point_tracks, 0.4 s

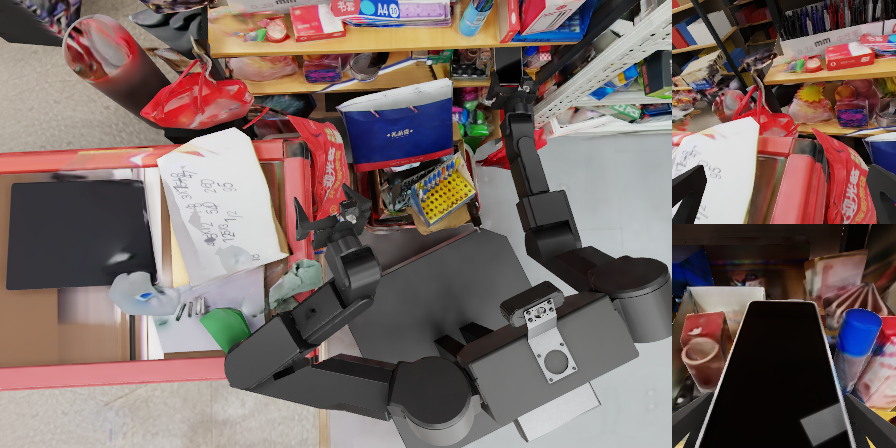R 472 -408 1370, -3 -95 32, 100 -2 3, 79. L -28 -53 966, -40 -83 39, 90 -28 32, 99. Camera 1654, 0 -8 -100
0: (515.2, 112.9, 1.331)
1: (491.0, 74.7, 1.368)
2: (526.7, 74.3, 1.371)
10: (347.0, 249.0, 0.919)
11: (349.2, 188.1, 0.986)
12: (292.7, 204.6, 0.947)

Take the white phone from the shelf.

0: (517.1, 113.6, 1.318)
1: (499.9, 75.1, 1.357)
2: (520.9, 75.0, 1.360)
